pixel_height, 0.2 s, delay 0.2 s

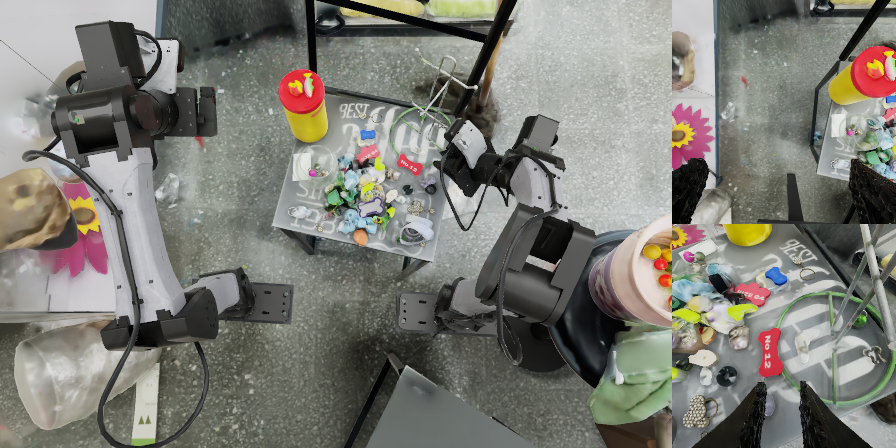R 184 906 319, -65 65 40, 59 9 81, 25. L -258 664 319, 1 89 46, 100 1 -3, 94. Camera 982, -3 98 21, 100 3 0

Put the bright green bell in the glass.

R459134078513504513499 L181110318
